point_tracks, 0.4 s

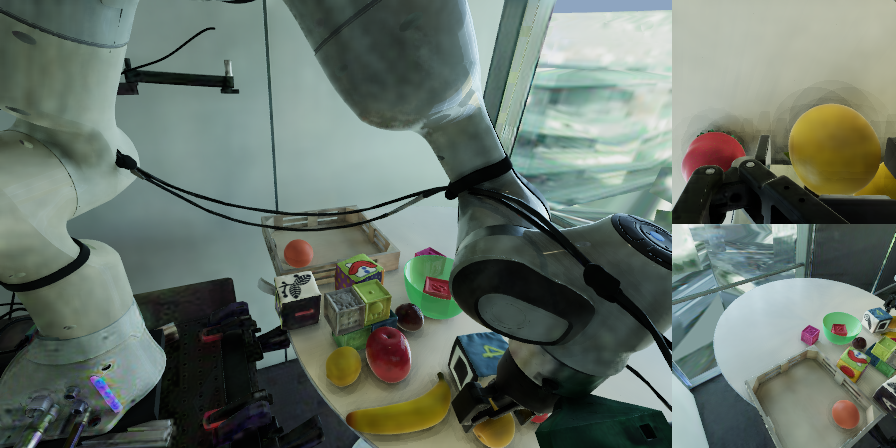R 224 284 472, -9 79 61, -98 3 -17, 83. Camera 493, 4 -88 -47
0: (528.7, 379.7, 0.399)
1: (523.5, 416.7, 0.481)
2: (458.7, 426.1, 0.463)

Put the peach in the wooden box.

0: (524.8, 383.5, 0.399)
1: (510.6, 422.1, 0.477)
2: (470.5, 428.2, 0.467)
